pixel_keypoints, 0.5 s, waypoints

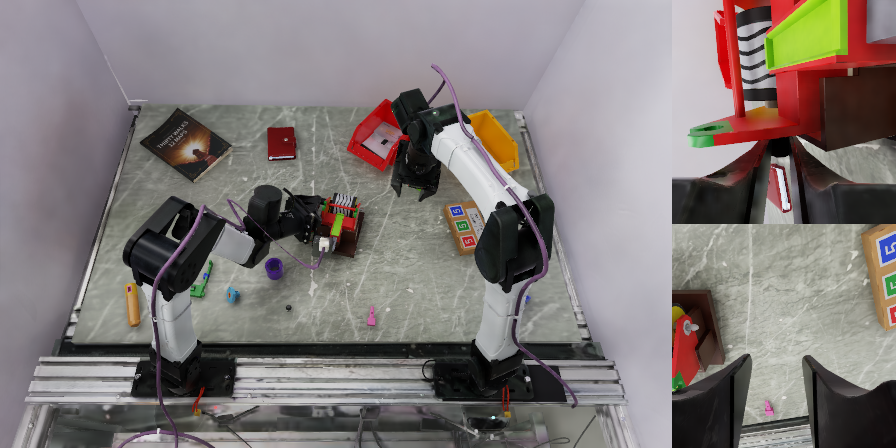R 167 -71 991, 5 25 97, 98 20 -10, 44. L -44 -49 1065, 77 -25 58, -19 78 59, 16. Camera 953, 3 -52 -85

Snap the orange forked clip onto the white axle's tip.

R676439555646492525672496529 L439488500481475496482465504
